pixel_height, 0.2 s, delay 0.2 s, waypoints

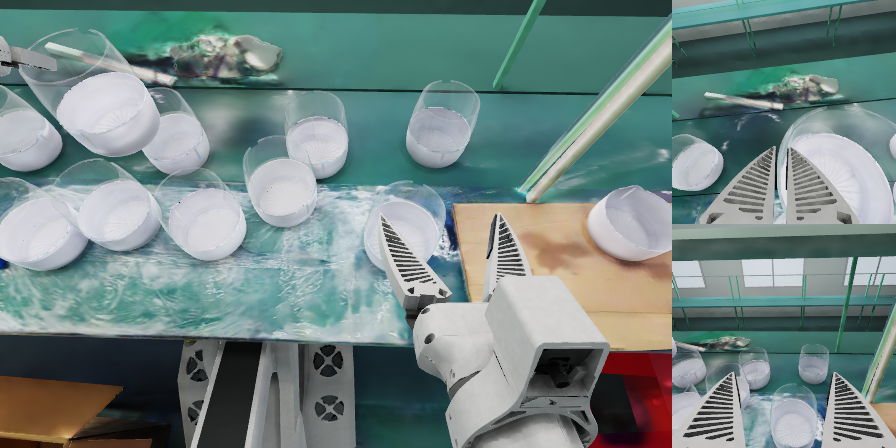R 114 333 173, -2 35 94, 100 2 1, 119. L -512 386 519, -2 73 68, 99 11 -8, 13. Base. Camera 747, -1 89 46, 100 1 0

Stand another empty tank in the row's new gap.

R440225414 L069073360500509500487 B500500500
